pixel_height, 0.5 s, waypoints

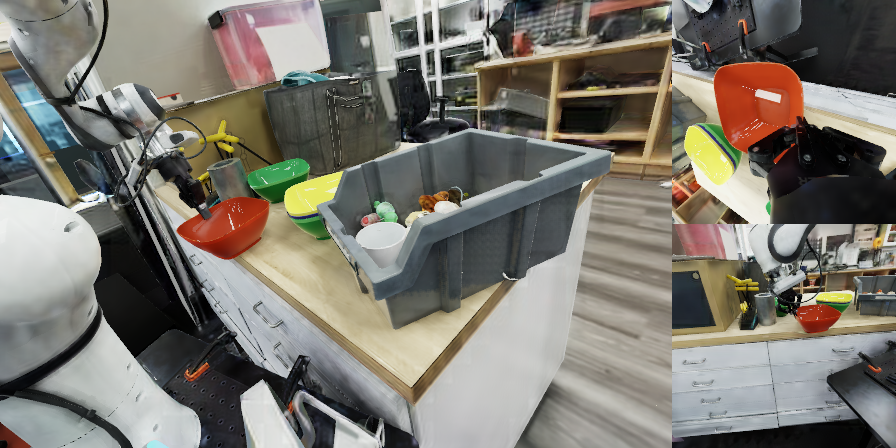R -417 277 730, 29 92 -24, -70 38 60, 3. Camera 357, -11 46 88, 97 22 0

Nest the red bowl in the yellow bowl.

R204173189500481500497
